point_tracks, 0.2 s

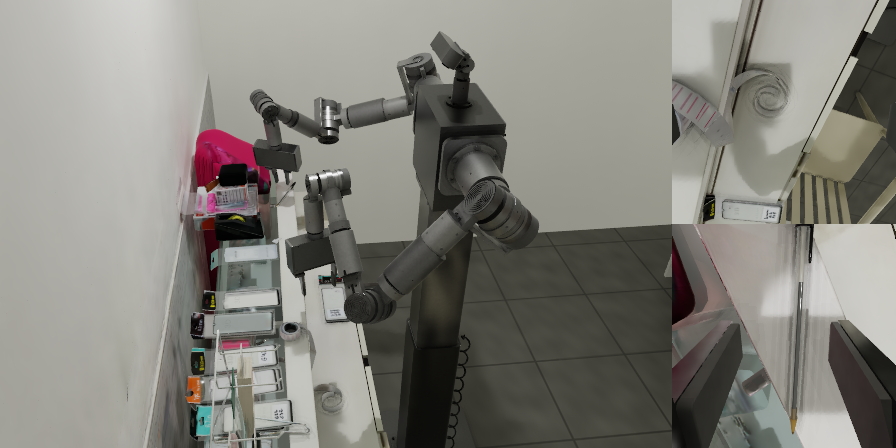R -186 -152 2214, 7 66 74, 95 18 -25, 33. L -46 165 1699, 4 87 50, 90 -25 35, 80. Camera 1407, 0 -83 -56
0: (277.3, 154.4, 2.125)
1: (275.1, 179.0, 2.221)
2: (289.4, 181.4, 2.207)
10: (316.3, 247.8, 1.639)
11: (335.8, 280.8, 1.717)
12: (301.6, 291.3, 1.682)

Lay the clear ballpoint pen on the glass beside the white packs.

0: (276.7, 157.7, 2.133)
1: (275.0, 181.9, 2.230)
2: (288.9, 184.2, 2.217)
10: (316.3, 247.7, 1.640)
11: (335.9, 280.7, 1.717)
12: (301.6, 291.3, 1.682)
